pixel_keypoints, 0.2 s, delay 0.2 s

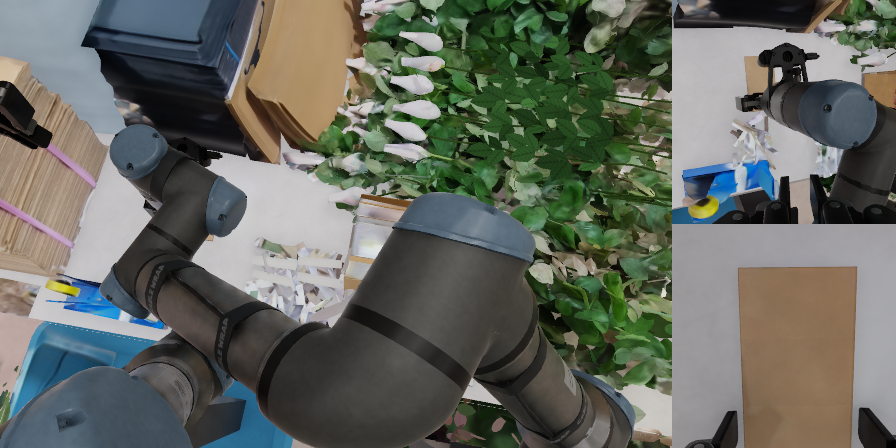R -272 0 951, 0 33 94, 99 13 -5, 82. L -366 -106 583, 37 36 86, 91 3 -41, 17. Camera 899, 0 -33 -95

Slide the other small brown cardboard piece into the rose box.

R345466500344496499384504500 L116277500210369502192371499
